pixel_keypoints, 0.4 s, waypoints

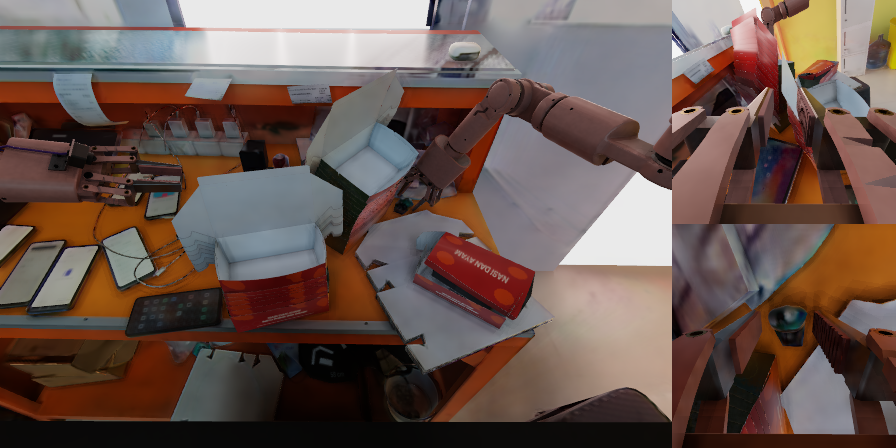R 187 -63 815, -29 46 84, 65 73 -18, 46. L -250 -70 485, 93 1 36, 16 89 -44, 22. Base. Head 0 46. Camera 575, 0 -69 -72

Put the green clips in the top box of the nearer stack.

R595425512563454509579478511 L240424500336451498337413502 B500500500 E500500
